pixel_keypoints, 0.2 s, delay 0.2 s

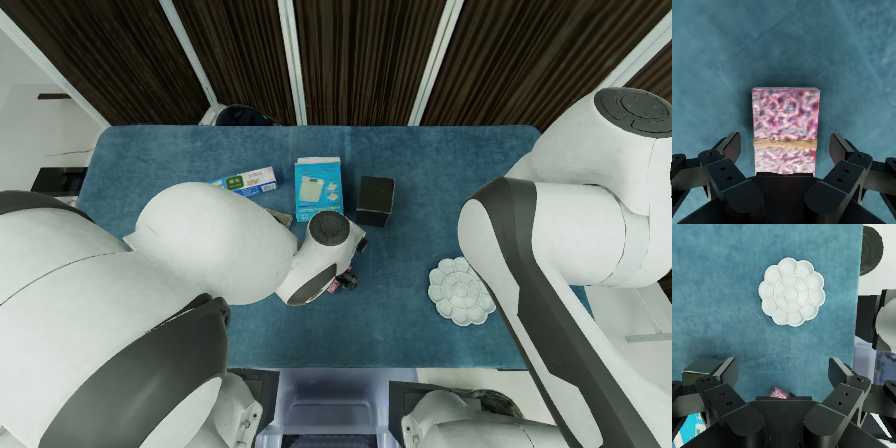R 256 28 586, 0 38 92, -4 92 -38, 85. L -11 130 861, 0 38 93, 80 56 -22, 83. Camera 870, 0 -38 -92

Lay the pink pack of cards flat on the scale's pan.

L498554514505580519491565504
